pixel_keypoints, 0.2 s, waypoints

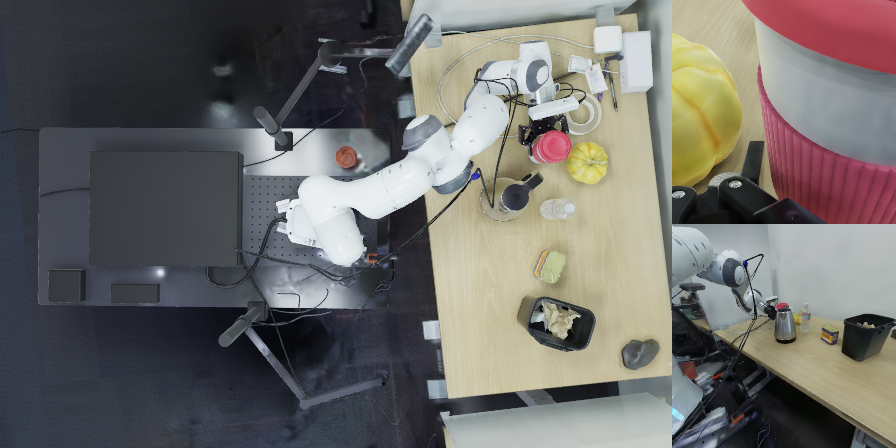R 652 -223 1917, 24 88 40, -97 25 2, 88. Camera 1997, -2 0 -100

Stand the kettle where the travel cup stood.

R705338498725387498692400498
